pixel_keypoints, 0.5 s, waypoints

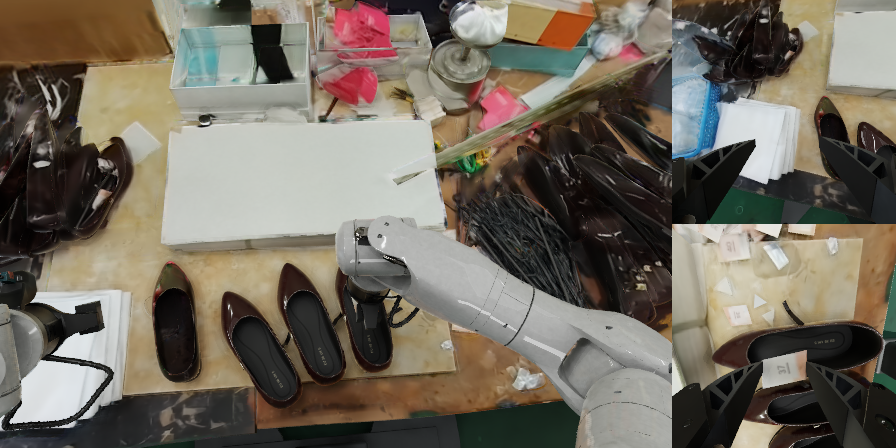R 45 133 852, -2 41 91, 3 91 -41, 51. L -403 141 687, -24 4 97, 95 -17 24, 88. Camera 915, 0 -41 -91

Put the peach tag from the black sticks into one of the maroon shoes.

R531590538526593531526643535 L192668500267630500183657500
